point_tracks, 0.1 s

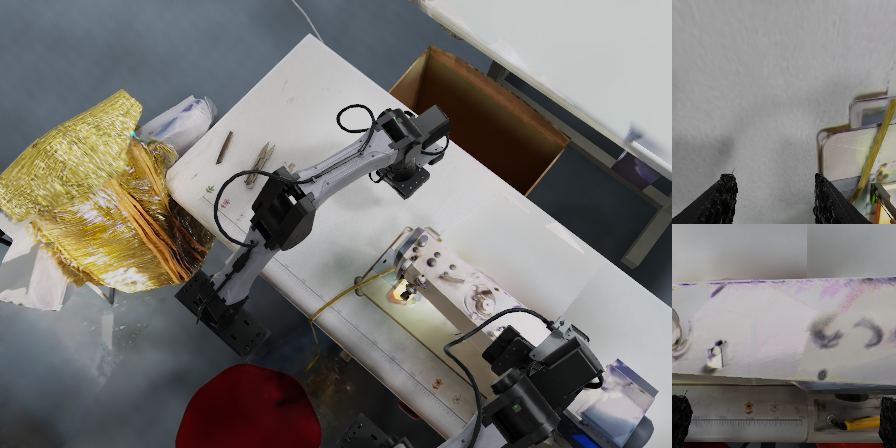R 316 220 1015, 32 -7 95, 75 63 -20, 94. L 140 -77 1323, 14 36 92, 67 65 -36, 40. Camera 1341, 0 -30 -95
0: (530.4, 383.3, 0.902)
1: (503.8, 336.7, 1.027)
2: (561.1, 384.7, 1.004)
10: (400.0, 161.7, 1.212)
11: (412.7, 196.6, 1.312)
12: (392.7, 178.6, 1.334)

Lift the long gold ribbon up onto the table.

10: (411.8, 175.2, 1.225)
11: (420.4, 212.4, 1.322)
12: (401.5, 196.1, 1.343)
